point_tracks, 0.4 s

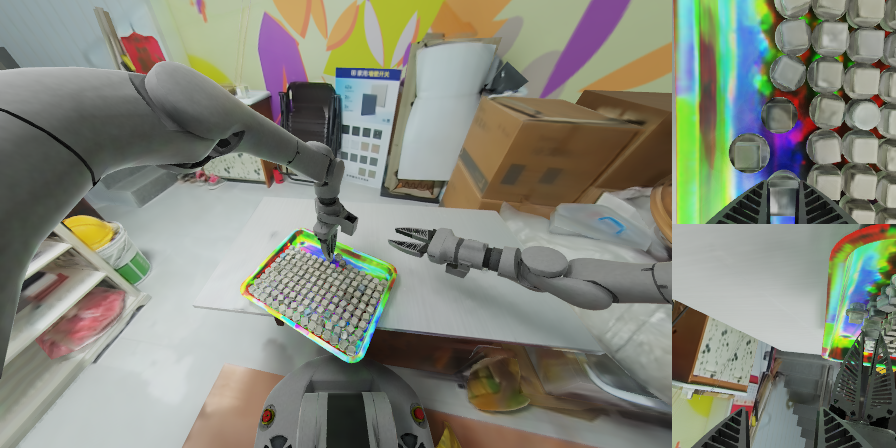R 194 41 670, -73 -18 66, -58 67 -46, 44. L -23 109 770, 0 75 66, -48 58 -66, 17. Base. Camera 646, 0 -75 -66
0: (435.4, 245.9, 0.591)
1: (400.7, 230.0, 0.684)
2: (391.9, 243.8, 0.655)
10: (329.0, 229.7, 0.691)
11: (327.2, 256.9, 0.758)
12: (332.2, 250.2, 0.782)
base: (0.000, 0.000, 0.000)

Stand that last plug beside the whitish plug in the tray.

0: (435.4, 245.9, 0.591)
1: (400.8, 229.8, 0.685)
2: (391.8, 244.0, 0.655)
10: (329.0, 231.2, 0.696)
11: (328.2, 256.8, 0.767)
12: (331.2, 252.8, 0.782)
